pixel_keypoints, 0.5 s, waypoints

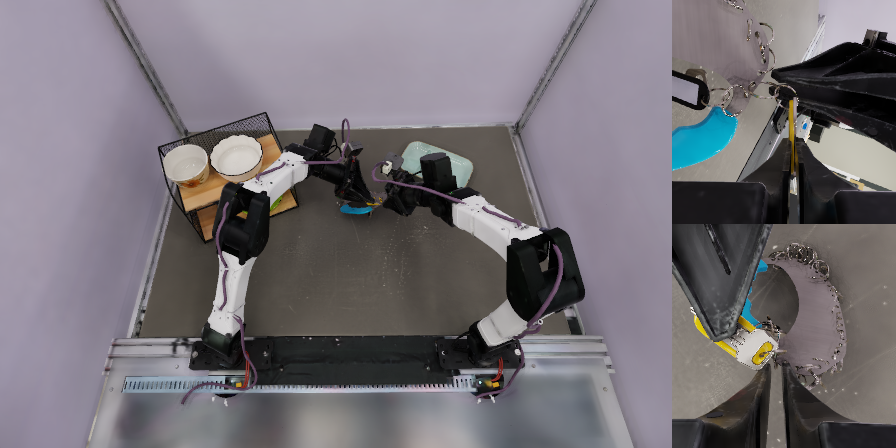R 136 -59 983, -68 -10 73, 54 -74 40, 10. L 88 -67 968, 91 34 24, 37 -40 -84, 4. Camera 960, -3 -49 -87

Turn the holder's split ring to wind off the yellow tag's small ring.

R589473501547476499553461503 L492437501535460504532464498
